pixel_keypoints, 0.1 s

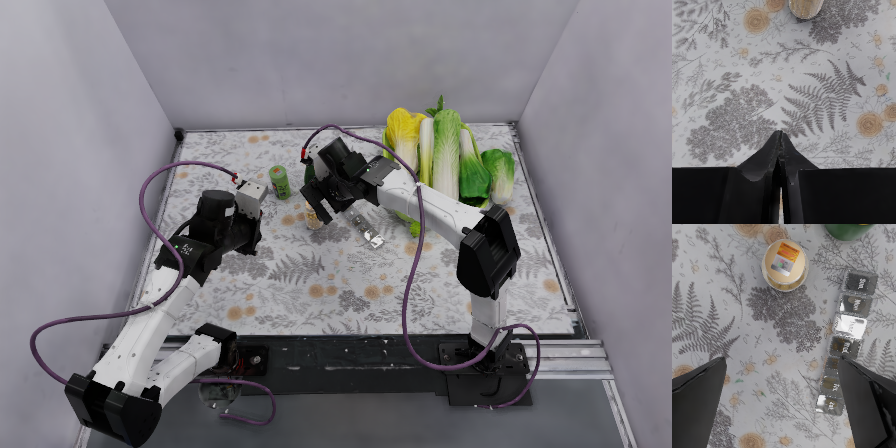R -13 -46 943, -43 6 90, 68 -63 37, 79. L -178 24 871, 33 -25 91, 91 34 -24, 0. Camera 943, -3 -52 -85

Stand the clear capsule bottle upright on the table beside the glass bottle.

R518464500480492499509453501 L392540500
